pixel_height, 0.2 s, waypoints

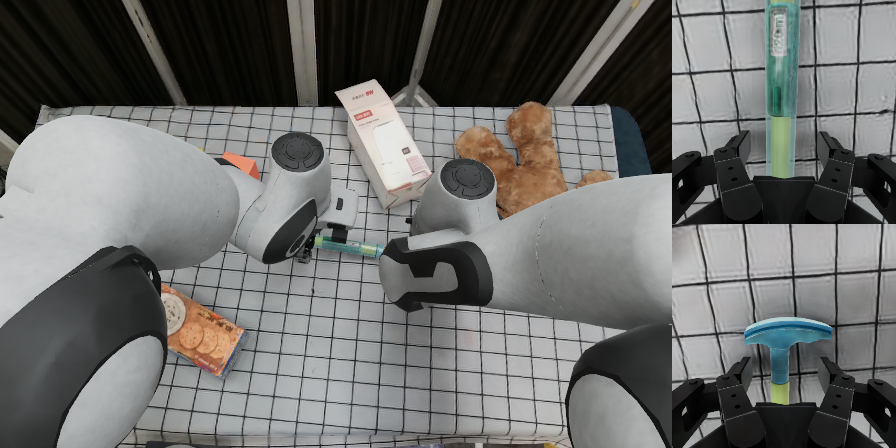R 171 819 265, 0 100 -1, -17 -1 -99, 59. L -47 818 304, 0 100 0, -17 0 -99, 59. Camera 846, 1 92 38, 100 -1 0

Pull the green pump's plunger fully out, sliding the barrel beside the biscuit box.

R421257023500500499500 L310238026501500500500
